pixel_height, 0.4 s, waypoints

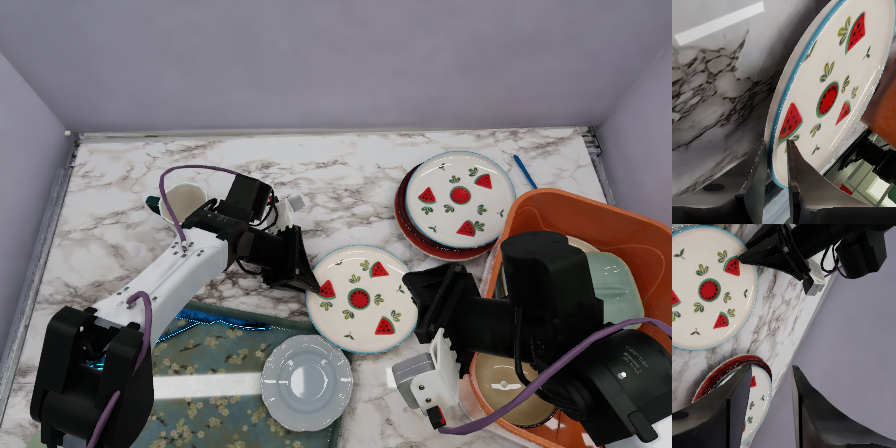R 97 530 171, -74 61 29, -44 -76 48, 31. L -44 743 259, 68 73 4, 73 -68 -1, 15. Camera 772, 0 89 45, 100 0 0

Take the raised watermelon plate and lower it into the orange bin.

R413293243500500500499 L308285034499500501485
